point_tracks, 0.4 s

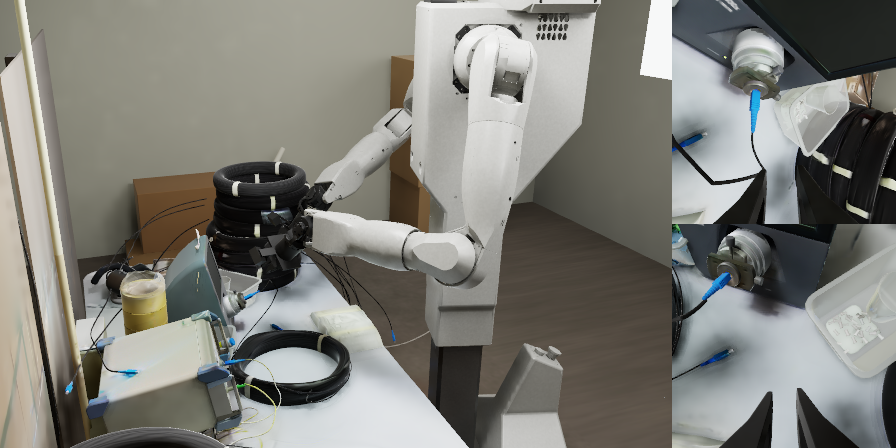R -167 99 1946, -57 82 -2, -47 -30 83, 15. L -188 119 1798, -58 52 63, -43 -85 31, 18. Base. Camera 935, 0 -94 -34
0: (302.4, 224.0, 1.949)
1: (281.6, 259.6, 1.931)
2: (276.9, 255.6, 1.960)
10: (290.6, 245.8, 1.723)
11: (264.2, 261.7, 1.804)
12: (269.8, 273.9, 1.793)
base: (0.000, 0.000, 0.000)

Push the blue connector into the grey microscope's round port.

0: (302.3, 224.0, 1.949)
1: (281.7, 259.6, 1.931)
2: (276.7, 255.4, 1.961)
10: (291.0, 246.2, 1.723)
11: (264.6, 262.3, 1.804)
12: (270.3, 274.6, 1.793)
